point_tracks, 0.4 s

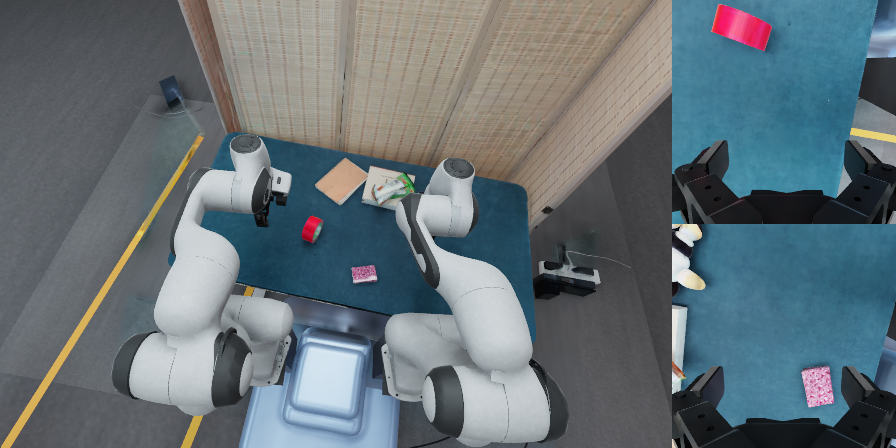R 273 10 1060, -1 42 91, -7 90 -42, 85. L -214 -38 1062, -3 45 89, -9 89 -45, 85. Camera 1244, 2 -46 -89
0: (433.4, 209.5, 0.951)
1: (422.2, 212.2, 1.082)
2: (423.5, 242.6, 1.038)
10: (261.4, 191.6, 0.955)
11: (264.8, 226.9, 1.039)
12: (270.8, 197.7, 1.086)

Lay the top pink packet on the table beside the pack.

0: (416.1, 221.5, 0.987)
1: (406.6, 222.8, 1.118)
2: (408.3, 252.6, 1.074)
